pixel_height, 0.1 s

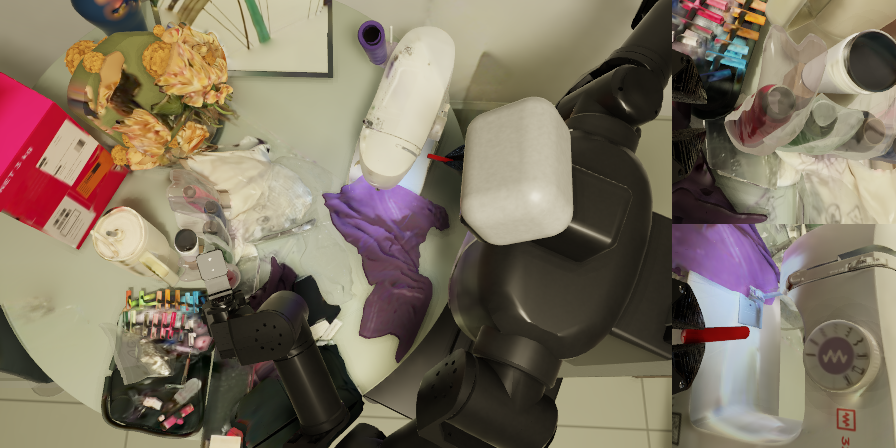R 255 1116 479, -88 45 17, 22 6 97, 9. L -234 1125 171, -23 90 36, 94 12 31, 19. Camera 1258, 0 96 28, 100 0 0

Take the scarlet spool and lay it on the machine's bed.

R448155140503502495491 L222301125500495500501
